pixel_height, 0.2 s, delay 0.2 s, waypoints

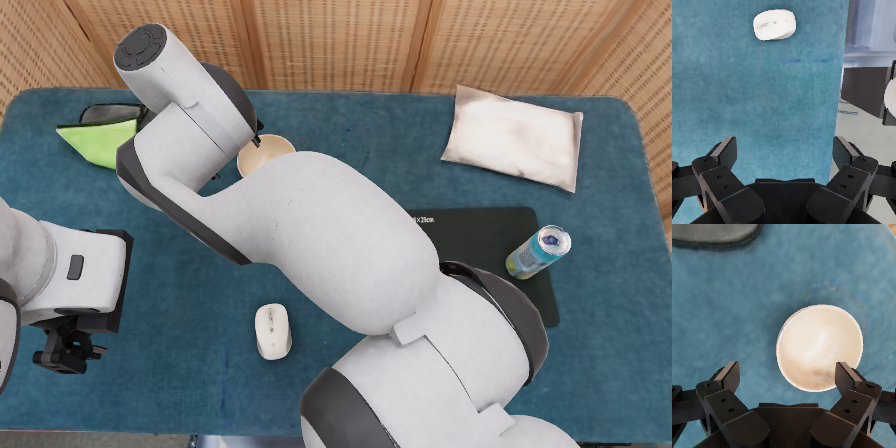R -170 744 426, 14 98 12, 76 -19 62, 85. L -267 556 111, -1 100 1, 0 1 -100, 85. Camera 868, 1 93 37, 100 -2 0

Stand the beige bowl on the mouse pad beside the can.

R235159122500499500496
